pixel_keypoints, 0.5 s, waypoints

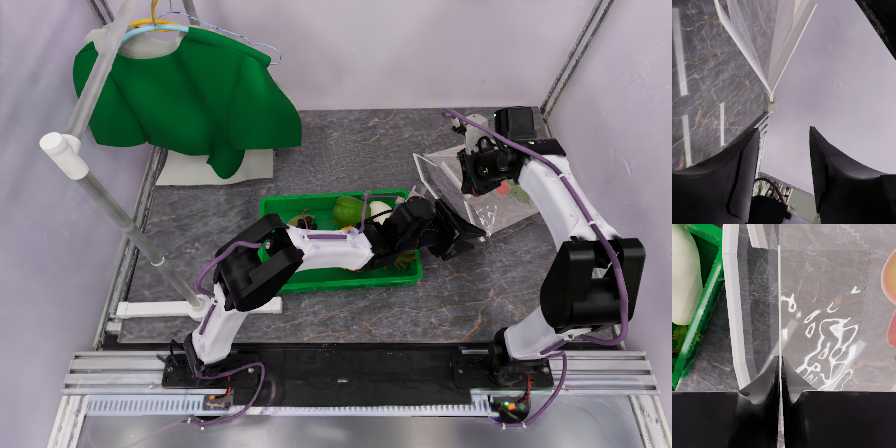R 286 -81 939, -30 0 96, 87 -42 27, 1. L 286 29 893, 86 -15 49, 29 -64 -71, 40. Camera 942, -3 -50 -87

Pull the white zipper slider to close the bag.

R664438500625447501631443499 L590537515640507513624536516
